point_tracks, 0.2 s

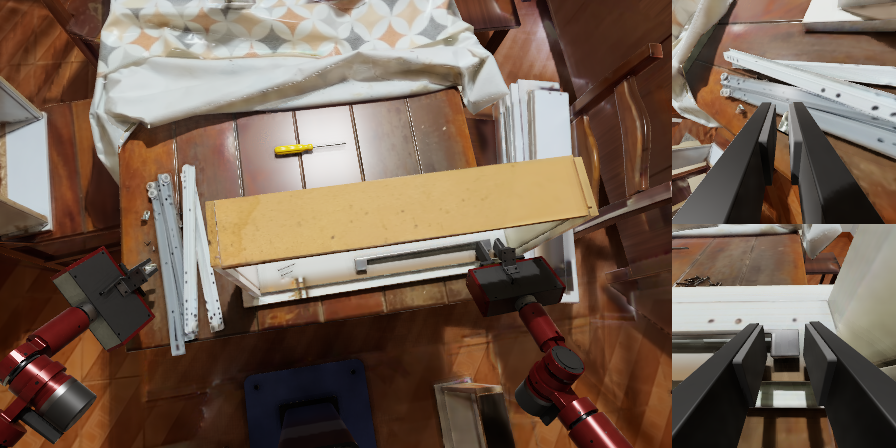R 310 51 972, -19 -61 77, 98 -16 11, 28. L -351 84 885, 27 -37 89, 51 84 19, 9. Camera 984, 7 -26 -96
0: (517.9, 292.0, 0.880)
1: (478.4, 251.0, 0.969)
2: (500.7, 247.1, 0.974)
10: (98.8, 303.6, 0.778)
11: (149.6, 276.2, 0.888)
12: (140.3, 263.4, 0.882)

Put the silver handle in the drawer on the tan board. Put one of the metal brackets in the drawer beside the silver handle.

0: (518.2, 291.4, 0.880)
1: (476.3, 250.9, 0.969)
2: (502.7, 246.2, 0.975)
10: (135.2, 333.1, 0.762)
11: (175.8, 293.7, 0.869)
12: (169.5, 285.0, 0.862)
